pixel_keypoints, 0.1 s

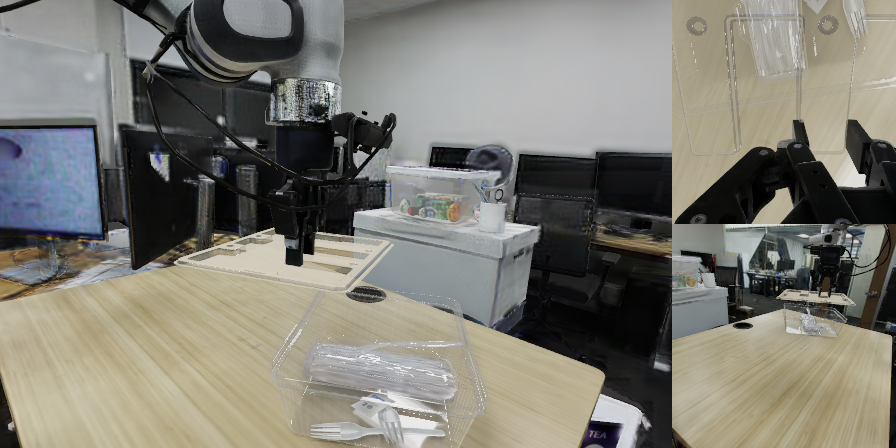R -48 40 503, -5 98 17, -33 15 -93, 34. Camera 341, 5 -98 -21

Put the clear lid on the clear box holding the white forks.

R480405482479538461473544523
